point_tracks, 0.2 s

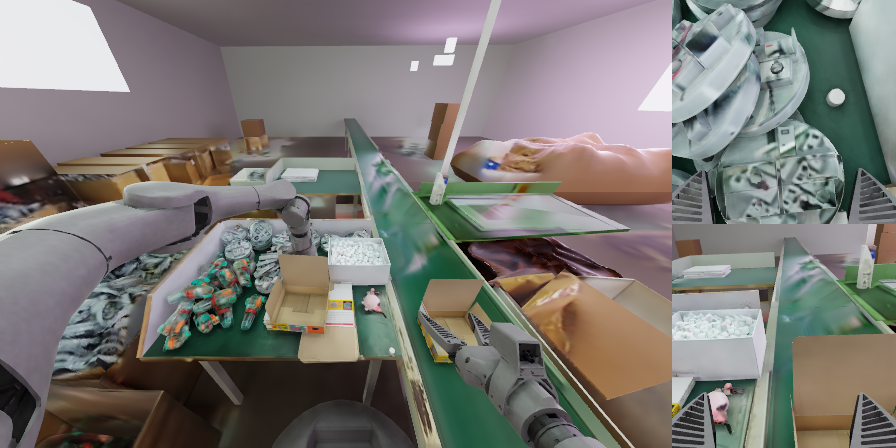R 280 236 493, -1 -16 99, 100 3 1, 119. L -127 194 817, -3 71 71, 98 15 -11, 119. Base. Camera 653, 0 -84 -54
0: (481.4, 355.7, 0.374)
1: (419.1, 315.8, 0.492)
2: (473.1, 317.4, 0.493)
10: (303.3, 252.8, 0.732)
11: (321.9, 272.8, 0.810)
12: (290.0, 267.0, 0.825)
base: (0.000, 0.000, 0.000)

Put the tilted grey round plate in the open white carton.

0: (481.5, 355.8, 0.374)
1: (419.1, 315.9, 0.492)
2: (473.2, 317.4, 0.493)
10: (303.3, 253.1, 0.733)
11: (321.9, 273.0, 0.810)
12: (290.0, 267.2, 0.825)
